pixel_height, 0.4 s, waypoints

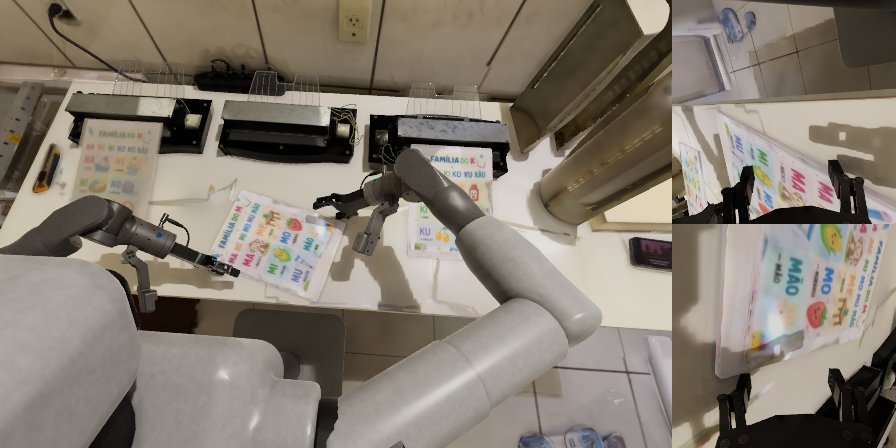R -18 722 319, -71 71 4, -71 -71 4, 72. L -253 721 162, 68 70 -21, -67 71 21, 72. Camera 762, 0 93 37, 100 0 0

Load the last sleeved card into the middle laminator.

R329213041500499500499 L226270041500500500501
